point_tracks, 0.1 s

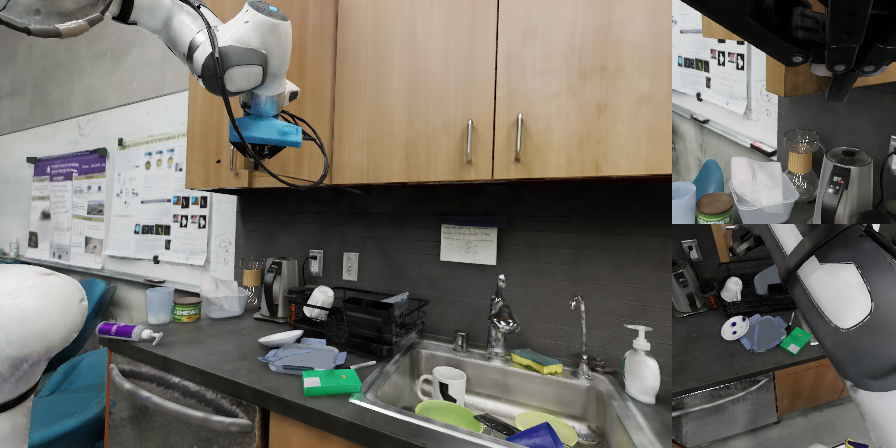R -193 -145 788, -25 60 76, 96 3 29, 0. Camera 504, 4 -100 0
0: (259.9, 123.1, 0.697)
1: (252.2, 164.0, 0.786)
2: (260.6, 164.7, 0.791)

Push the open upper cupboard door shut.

0: (245.4, 126.8, 0.716)
1: (242.3, 165.9, 0.809)
2: (250.8, 166.5, 0.813)
